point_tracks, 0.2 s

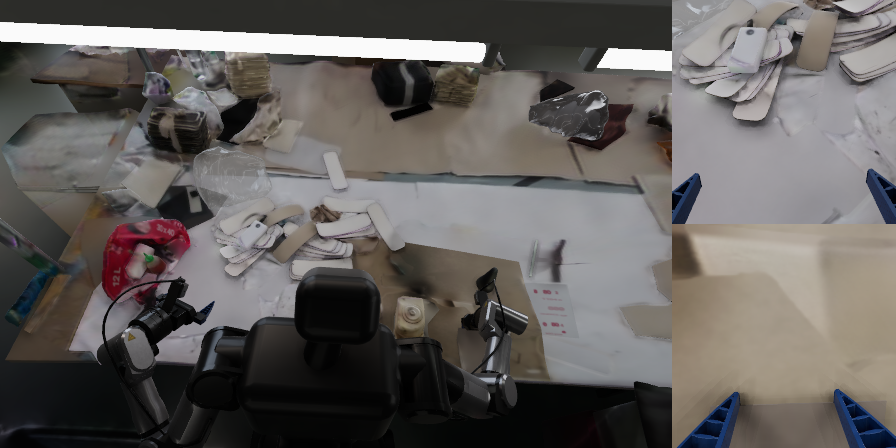R 508 384 1378, 0 36 93, 100 3 -2, 60. L -437 232 1170, 34 -30 89, 91 37 -22, 101. Camera 1362, 1 -56 -83
0: (484.4, 323.6, 1.265)
1: (461.6, 326.7, 1.378)
2: (483.2, 327.5, 1.377)
10: (169.8, 317.2, 1.062)
11: (213.8, 305.4, 1.156)
12: (182.2, 289.7, 1.183)

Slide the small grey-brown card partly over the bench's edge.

0: (485.0, 327.6, 1.259)
1: (462.1, 330.5, 1.371)
2: (483.7, 331.4, 1.370)
